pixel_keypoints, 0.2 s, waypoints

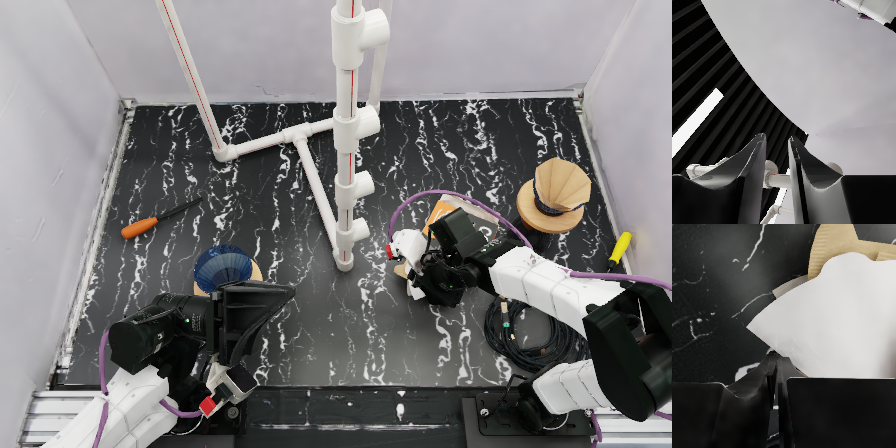R 182 140 996, -40 30 87, 43 -77 47, 0. L -69 97 658, 93 4 -37, 38 -5 93, 17. Camera 976, -2 -50 -86

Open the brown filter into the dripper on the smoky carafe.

R633587500592610501596597501 L368601500454610503438619496
